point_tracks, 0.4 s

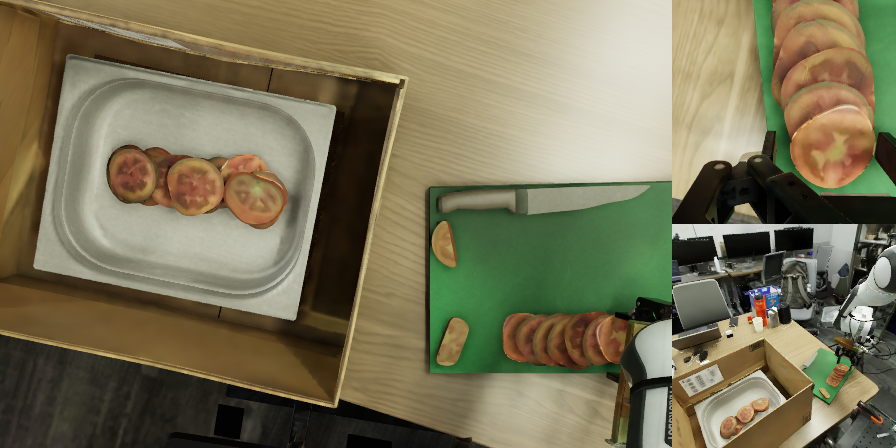R 358 153 1222, -30 -11 95, 11 -99 -8, 70. Camera 1256, -6 12 -99
0: (678.7, 369.1, 1.108)
1: (613.6, 380.1, 1.225)
2: (623.4, 310.0, 1.218)

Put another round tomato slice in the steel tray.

0: (680.3, 364.0, 1.116)
1: (616.4, 375.5, 1.234)
2: (626.2, 305.4, 1.227)
